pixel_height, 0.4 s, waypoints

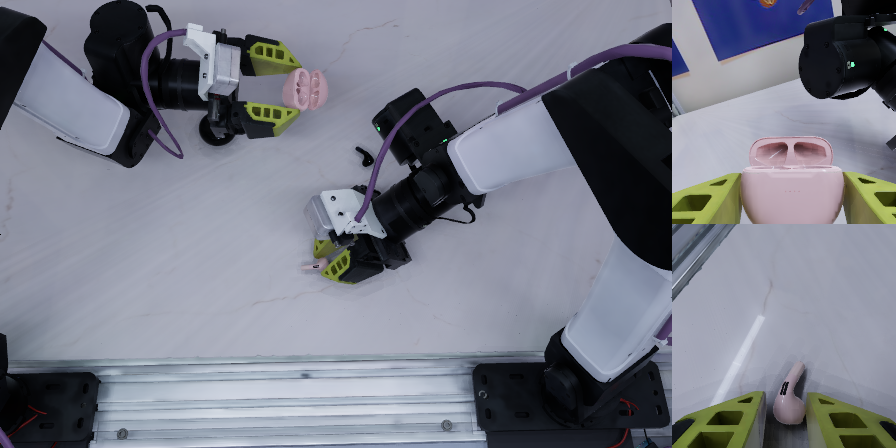R -11 692 257, -75 58 -32, -38 2 93, 22. L -50 589 429, 100 3 -4, -4 27 -96, 50. Camera 706, 0 91 41, 100 0 0

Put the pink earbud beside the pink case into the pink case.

R325260016501500500489 L292091117500500500459
